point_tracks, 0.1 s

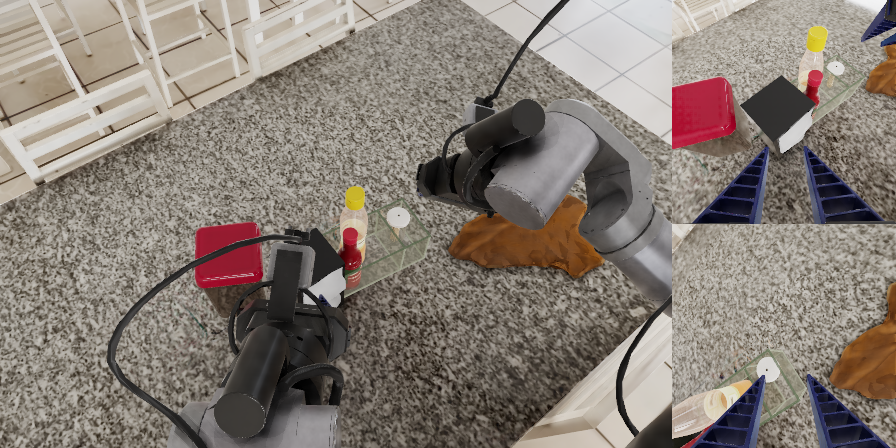R 152 -44 785, -20 -1 98, 96 22 19, 43. L -39 93 652, 8 -31 95, 99 10 -5, 36. Camera 770, 0 -55 -84
0: (472.3, 190.7, 0.667)
1: (416.9, 190.2, 0.779)
2: (455.4, 199.8, 0.791)
10: (289.1, 349.2, 0.538)
11: (327.4, 300.2, 0.650)
12: (283.3, 295.2, 0.653)

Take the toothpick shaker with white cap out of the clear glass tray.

0: (462.3, 188.0, 0.672)
1: (411.1, 189.9, 0.785)
2: (448.7, 201.5, 0.795)
10: (290.5, 332.1, 0.547)
11: (332.2, 288.8, 0.657)
12: (289.4, 281.7, 0.662)
